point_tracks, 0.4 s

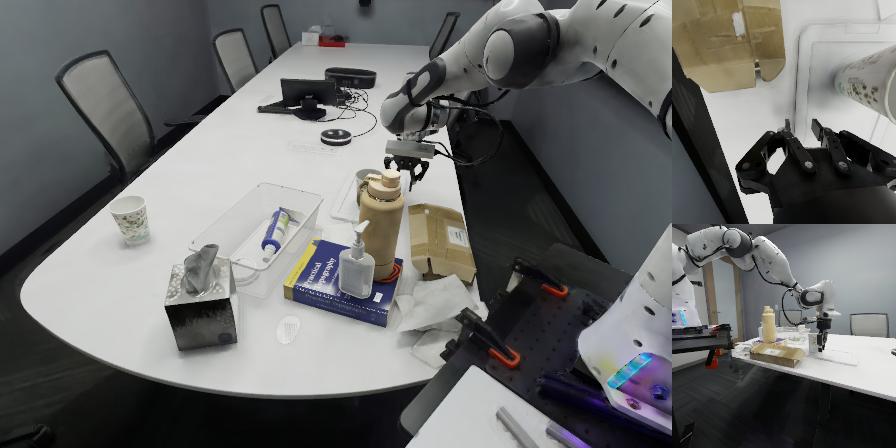R 214 -118 1183, -2 83 56, -97 -15 21, 43. Camera 641, 3 -81 -58
0: (407.8, 151.4, 1.116)
1: (413.2, 188.2, 1.176)
2: (393.2, 185.5, 1.190)

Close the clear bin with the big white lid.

0: (406.5, 150.8, 1.122)
1: (411.3, 187.1, 1.185)
2: (391.5, 184.2, 1.197)
